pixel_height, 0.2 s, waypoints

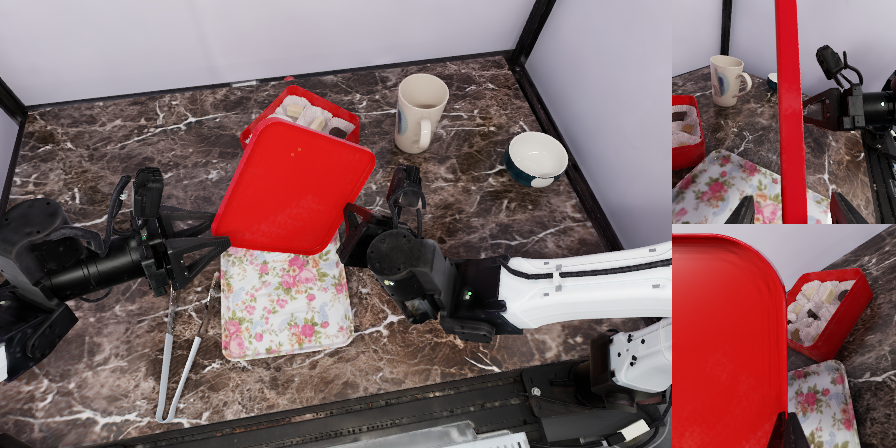R 24 543 320, -44 30 85, 77 62 18, 2. L -157 493 259, 89 17 42, 45 -28 -85, 47. Camera 716, 0 88 48, 100 0 0

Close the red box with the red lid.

R352211173500500500498 L214232223500500500456
